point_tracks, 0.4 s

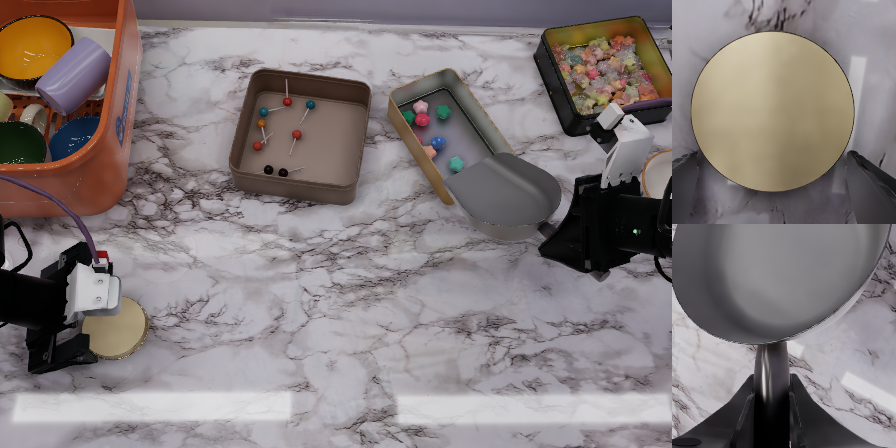R 248 19 753, -53 -13 84, 84 -20 50, 15. L -313 130 854, 62 28 73, 11 89 -44, 83. Camera 849, 1 -44 -90
0: (651.4, 259.5, 0.652)
1: (543.0, 244.1, 0.744)
2: (563.5, 237.8, 0.761)
10: (2.4, 306.8, 0.766)
11: (92.5, 363.4, 0.831)
12: (96.3, 286.9, 0.876)

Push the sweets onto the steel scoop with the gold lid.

0: (648.8, 318.3, 0.678)
1: (541.1, 286.2, 0.759)
2: (551.0, 279.6, 0.771)
10: (-12.7, 312.7, 0.761)
11: (82.0, 365.6, 0.828)
12: (80.9, 288.6, 0.874)
